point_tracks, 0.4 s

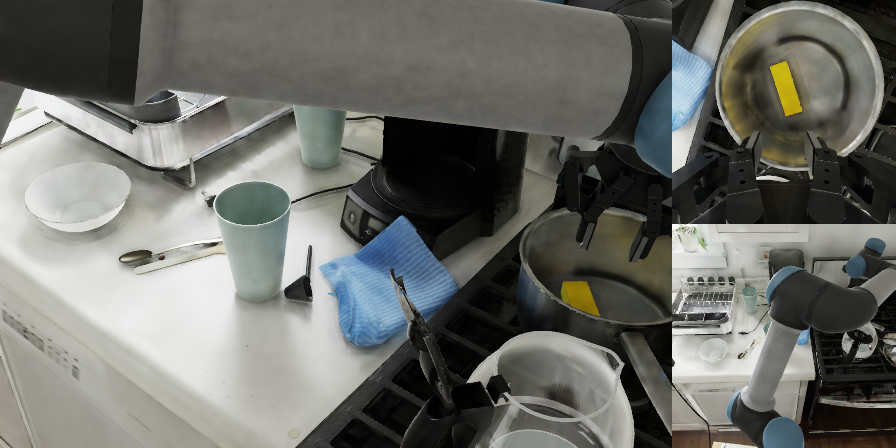R 266 13 787, -7 72 69, 95 27 -19, 39. Camera 684, 0 -79 -61
0: (655.7, 138.2, 0.704)
1: (583.0, 229.4, 0.792)
2: (645.0, 245.9, 0.781)

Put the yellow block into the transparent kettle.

0: (660.2, 218.5, 0.748)
1: (581.7, 293.5, 0.834)
2: (637.2, 299.1, 0.839)
